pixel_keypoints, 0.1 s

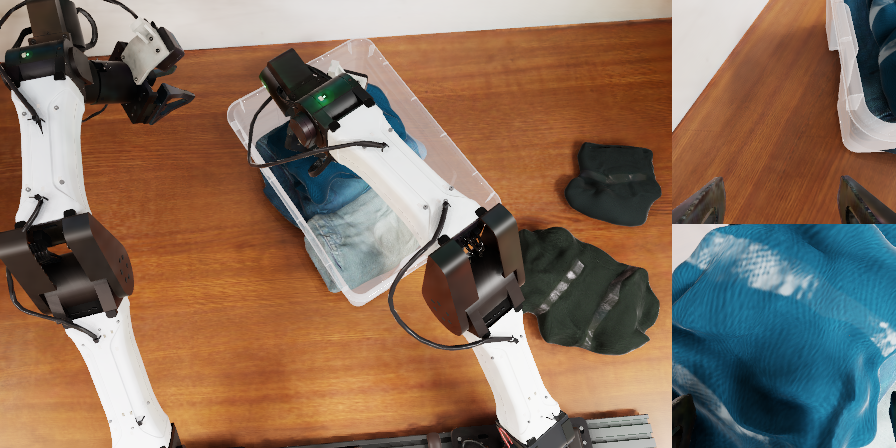R 3 -132 877, 12 -7 99, 96 25 -10, 91. L -244 -216 860, 61 -18 77, 53 81 -23, 56. Camera 903, 0 -35 -94

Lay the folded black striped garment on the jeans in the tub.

R500355430470343434538370445 L271290500354317501333266499
